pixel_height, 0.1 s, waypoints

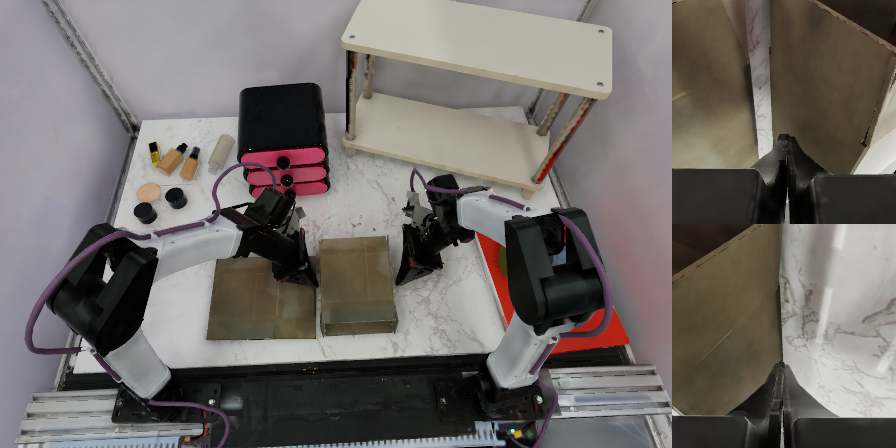R 119 819 344, -54 84 -8, 84 54 2, 0. L -67 808 333, 56 83 2, 82 -56 8, 0. Camera 858, -2 86 51, 100 2 0

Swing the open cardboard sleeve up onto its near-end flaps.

R400275046500499504500 L313283044498501499500
